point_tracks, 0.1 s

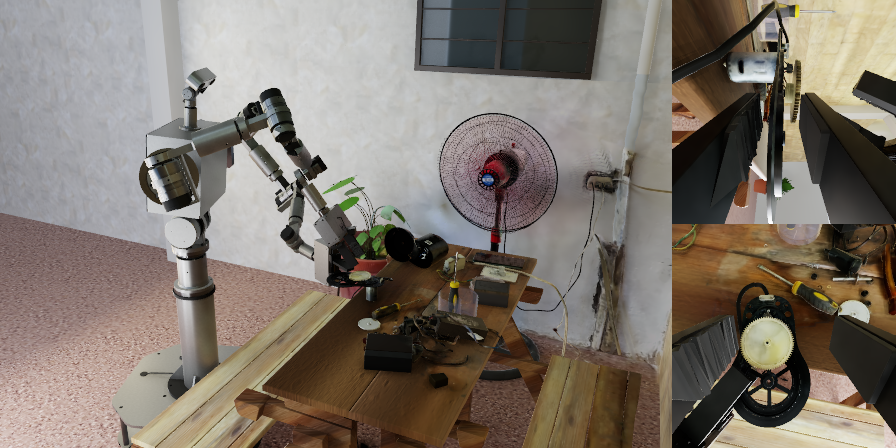R 60 101 1833, 57 81 12, -27 33 -91, 71. L 39 159 1923, 58 27 -77, 0 -94 -34, 28. Camera 875, 0 -94 -34
0: (333.5, 225.1, 1.819)
1: (359.4, 251.7, 1.875)
2: (352.1, 263.0, 1.792)
10: (326.8, 261.9, 2.015)
11: (348.2, 266.9, 1.915)
12: (348.2, 280.7, 1.931)

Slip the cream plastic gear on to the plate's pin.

0: (327.8, 221.3, 1.797)
1: (354.6, 248.1, 1.853)
2: (346.9, 259.5, 1.770)
10: (322.7, 259.6, 2.032)
11: (344.0, 264.5, 1.933)
12: (344.0, 278.3, 1.949)
